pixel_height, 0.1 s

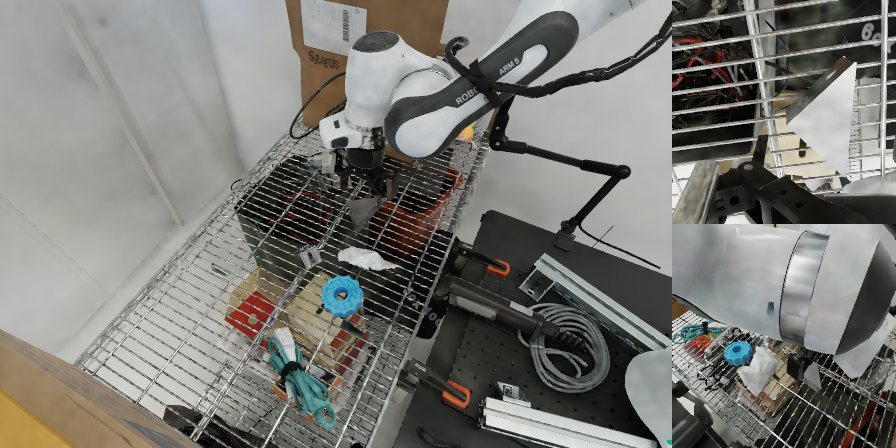R 57 621 552, 0 100 0, 82 0 -58, 88. Camera 693, 0 79 61, 100 0 0

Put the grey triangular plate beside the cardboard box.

R361196071500500500499
